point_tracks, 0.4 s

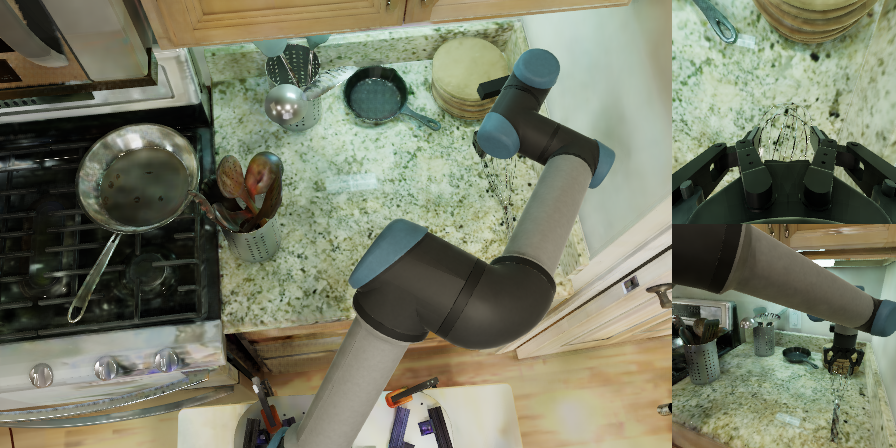R 352 -167 1291, 0 36 93, 95 -30 11, 57. Camera 1227, 0 -38 -93
0: (511.5, 118.9, 1.180)
1: (480.2, 153.0, 1.287)
2: (512.6, 143.1, 1.296)

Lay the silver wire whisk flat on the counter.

0: (503.3, 127.4, 1.227)
1: (483.0, 161.2, 1.332)
2: (498.0, 156.7, 1.337)
